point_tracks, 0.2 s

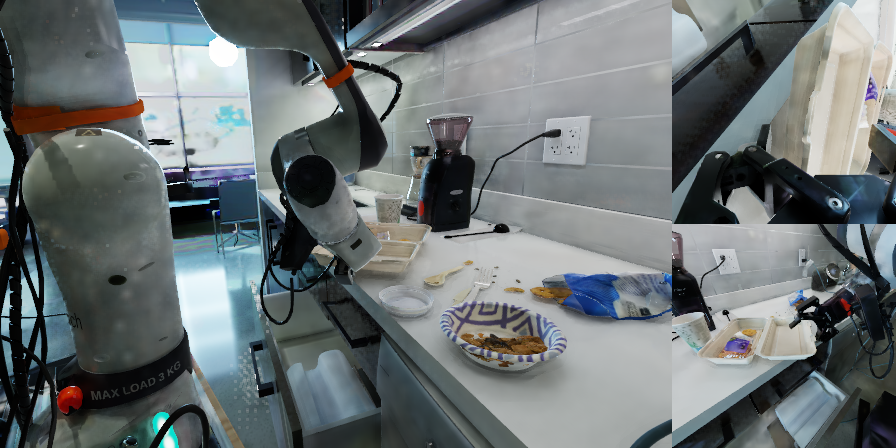R 36 69 773, 20 38 90, 8 -92 37, 82. Camera 290, -4 -97 -24
0: (342.0, 236.4, 0.665)
1: (350.7, 278.2, 0.754)
2: (353.7, 233.7, 0.792)

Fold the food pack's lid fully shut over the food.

0: (344.3, 234.5, 0.677)
1: (352.2, 276.3, 0.766)
2: (355.4, 232.4, 0.805)
